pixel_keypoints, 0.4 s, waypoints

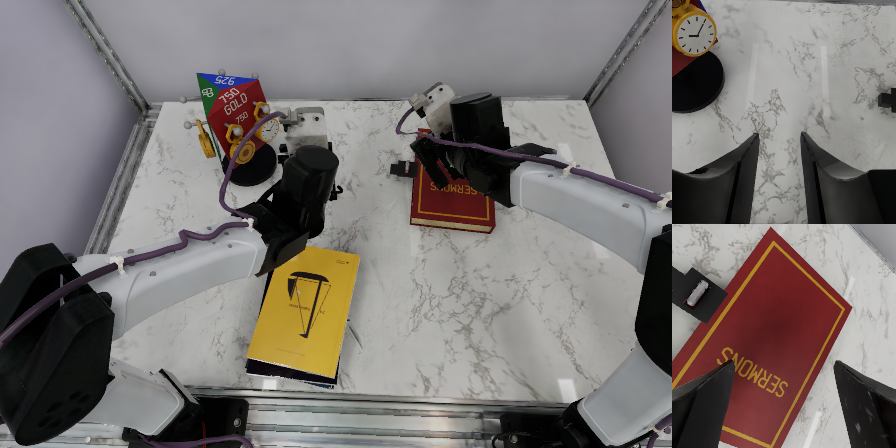R 230 -136 724, -1 -40 92, 79 -56 -24, 80. L -42 -100 678, 1 -65 76, 100 -3 -4, 32. Camera 704, -5 -48 -87

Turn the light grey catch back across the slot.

R677431518620423500663409542 L534451556549382525524382530
